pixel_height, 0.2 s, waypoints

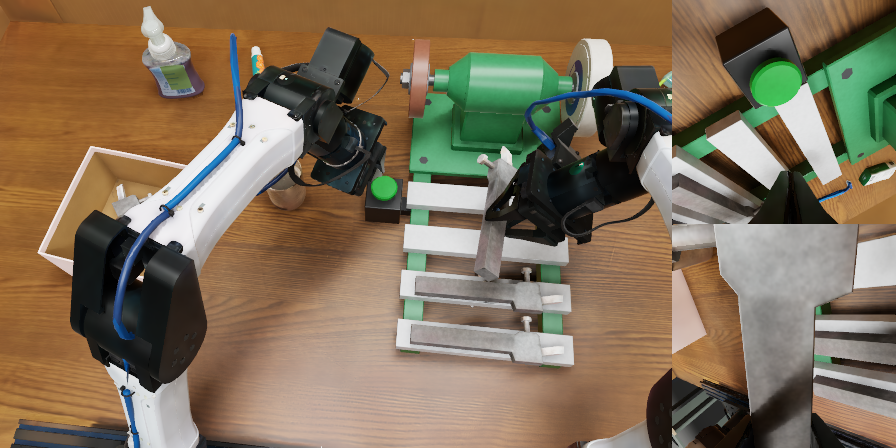R 161 645 296, -61 79 4, 74 58 -33, 24. L 14 688 398, 42 89 17, 44 -36 82, 0. Camera 846, -5 91 42, 100 6 0

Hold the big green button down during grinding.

R526228191501496485476 L379167143497492517500
